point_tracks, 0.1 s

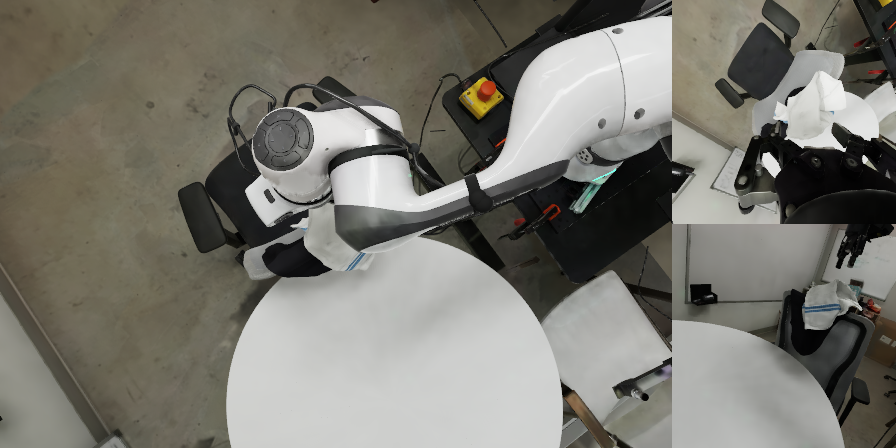R -28 -45 799, 8 12 99, 98 18 -10, 87. Camera 1210, 0 -11 -99
0: (311.6, 185.7, 0.681)
1: (292.3, 194.3, 0.805)
2: (349.4, 204.3, 0.794)

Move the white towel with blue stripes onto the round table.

0: (315.0, 190.9, 0.699)
1: (295.7, 198.3, 0.823)
2: (351.7, 208.3, 0.812)
